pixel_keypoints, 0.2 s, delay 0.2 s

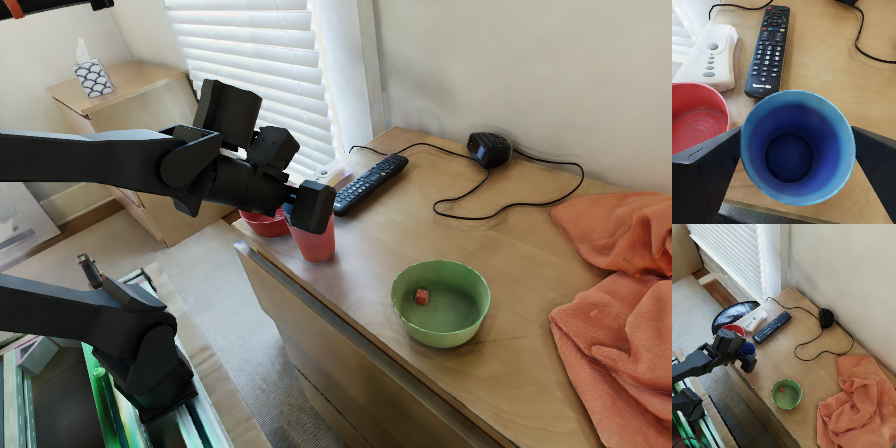R -45 -30 587, 55 13 82, 78 26 -57, 74. Camera 430, -17 -77 -61

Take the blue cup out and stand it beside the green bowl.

R399392434441419446486437445
